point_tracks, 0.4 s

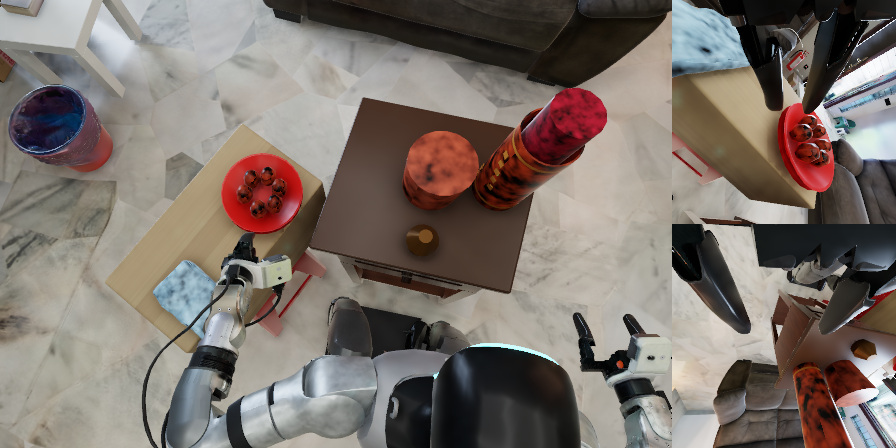R 443 160 707, 0 -76 65, -100 0 0, 78. L -166 40 815, -1 -50 86, -1 -86 -50, 24. Camera 1609, -1 -26 -96
0: (635.6, 394.0, 0.629)
1: (631.9, 320.6, 0.707)
2: (573.2, 320.4, 0.707)
10: (237.1, 283.9, 0.711)
11: (247.7, 234.9, 0.804)
12: (250.4, 254.4, 0.826)

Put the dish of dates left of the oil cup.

0: (636.1, 394.0, 0.628)
1: (632.3, 320.6, 0.707)
2: (573.3, 320.4, 0.707)
10: (239.3, 282.8, 0.719)
11: (249.8, 235.3, 0.813)
12: (252.0, 251.8, 0.832)
